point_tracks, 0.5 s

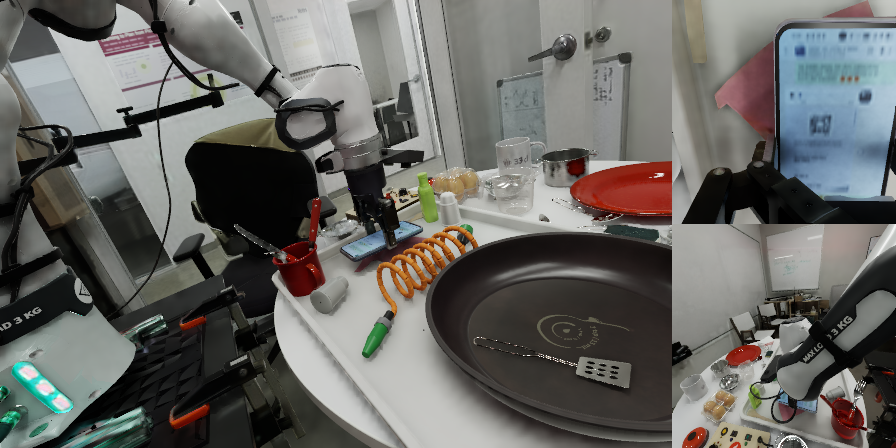R 94 35 689, 27 90 35, 38 23 -90, 79. Camera 333, -28 -90 -34
0: (367.7, 186.8, 0.647)
1: (369.9, 234.6, 0.733)
2: (393.9, 247.8, 0.644)

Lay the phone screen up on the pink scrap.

0: (372.1, 186.2, 0.654)
1: (378.7, 236.1, 0.721)
2: (393.6, 243.3, 0.669)
